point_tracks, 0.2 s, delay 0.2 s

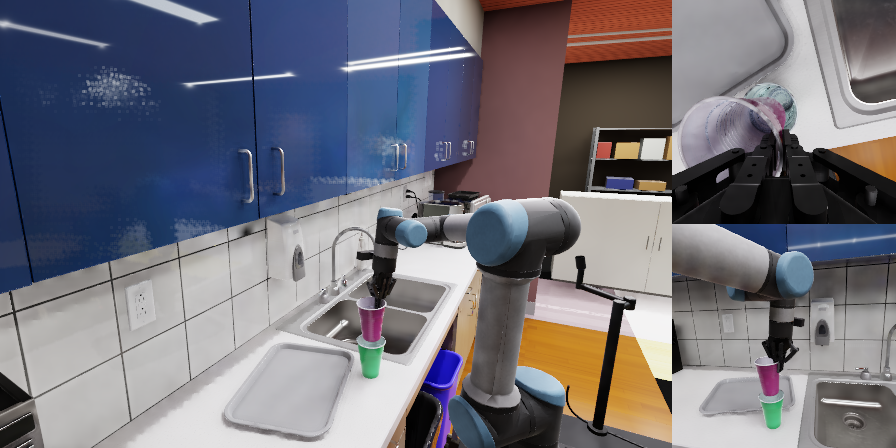R 138 252 1218, -10 99 12, 69 -2 72, 6. Camera 746, 0 -98 -22
0: (383.8, 266.5, 1.203)
1: (376.9, 304.1, 1.208)
2: (381.9, 302.7, 1.227)

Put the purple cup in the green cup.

0: (383.7, 283.2, 1.215)
1: (377.0, 320.3, 1.221)
2: (381.8, 318.7, 1.239)
